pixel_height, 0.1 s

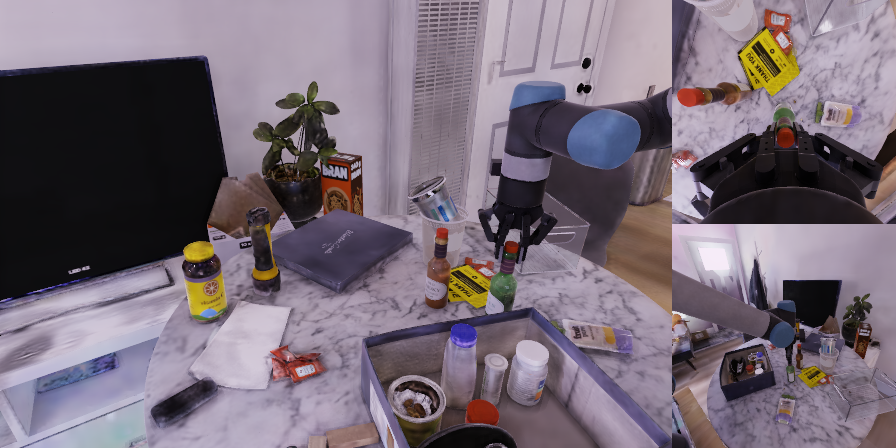R 312 412 692, 0 100 0, 98 0 -21, 25. Camera 582, -1 44 90, 100 3 0

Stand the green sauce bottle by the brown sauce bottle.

R510255166499500499517
